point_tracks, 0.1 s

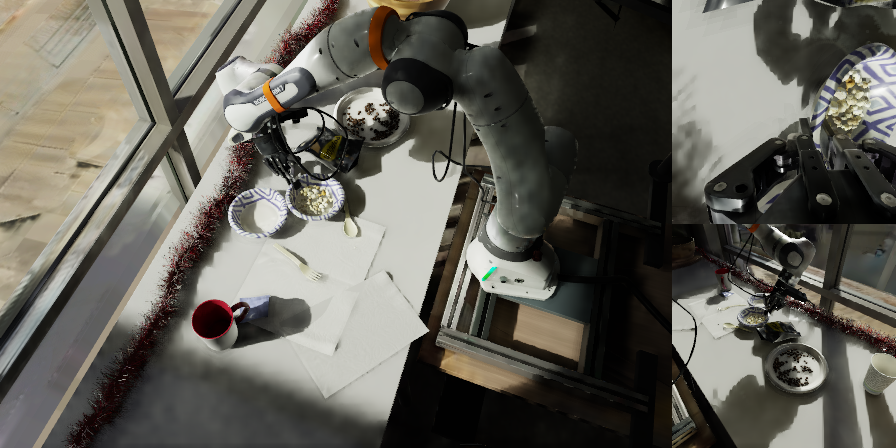R -108 -104 1397, 39 75 53, 70 14 -71, 13. Camera 1179, 1 -51 -86
0: (273.2, 145.6, 1.333)
1: (290.2, 183.3, 1.409)
2: (298.4, 184.4, 1.385)

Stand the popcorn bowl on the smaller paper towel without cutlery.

0: (273.0, 145.1, 1.332)
1: (290.0, 182.7, 1.408)
2: (298.3, 183.8, 1.384)
